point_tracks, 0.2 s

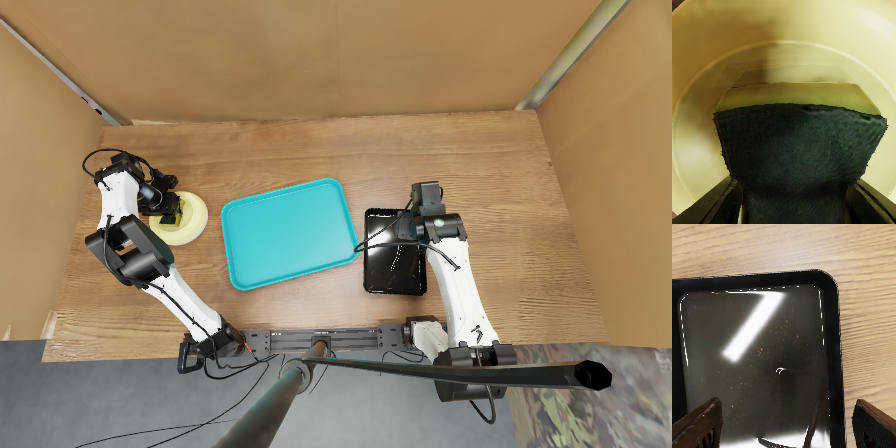R 208 5 817, 7 -2 100, 99 12 -7, 63. L -515 -35 955, 1 32 95, 100 4 -3, 46. Camera 940, -2 -33 -94
0: (423.2, 227.6, 0.698)
1: (398.2, 224.1, 0.820)
2: (429.4, 227.8, 0.815)
10: (148.6, 197.1, 0.841)
11: (181.8, 213.1, 0.954)
12: (161.1, 212.4, 0.956)

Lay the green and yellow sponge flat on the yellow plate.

0: (423.2, 227.7, 0.698)
1: (398.2, 224.2, 0.820)
2: (429.5, 227.8, 0.814)
10: (150.0, 198.5, 0.846)
11: (186.4, 214.9, 0.957)
12: (159.1, 214.0, 0.960)
